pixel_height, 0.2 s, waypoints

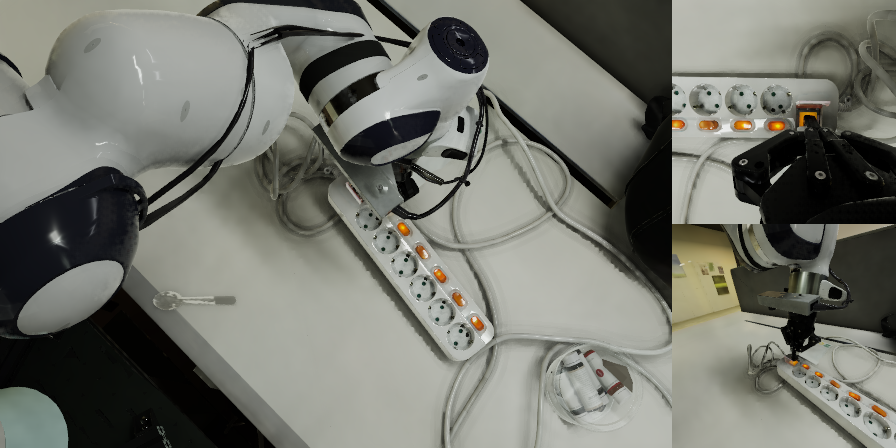R 46 975 320, -22 97 -11, -59 -5 80, 0. Camera 1039, 0 97 26, 100 0 0

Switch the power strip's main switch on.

R369184052500500500499
